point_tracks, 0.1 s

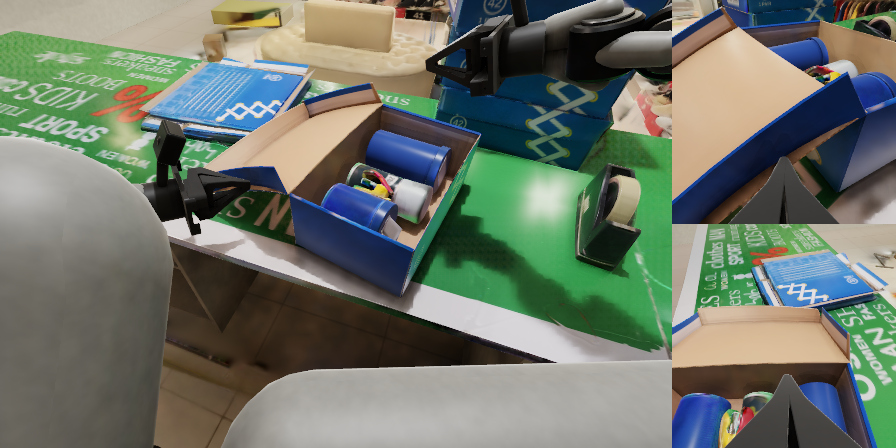R 137 -223 463, -79 -14 60, 54 -61 57, 0. L -144 -59 513, 86 -24 45, 49 64 -60, 0. Base. Camera 446, 0 -67 -74
0: (532.3, 49.4, 0.392)
1: (431.4, 66.4, 0.458)
2: (436.8, 61.5, 0.469)
10: (157.3, 202.0, 0.459)
11: (245.1, 189.6, 0.507)
12: (240.9, 182.3, 0.519)
base: (0.000, 0.000, 0.000)

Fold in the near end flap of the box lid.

0: (532.1, 49.6, 0.392)
1: (431.3, 66.6, 0.458)
2: (436.7, 61.7, 0.469)
10: (157.1, 202.4, 0.459)
11: (244.8, 189.8, 0.507)
12: (240.7, 182.4, 0.519)
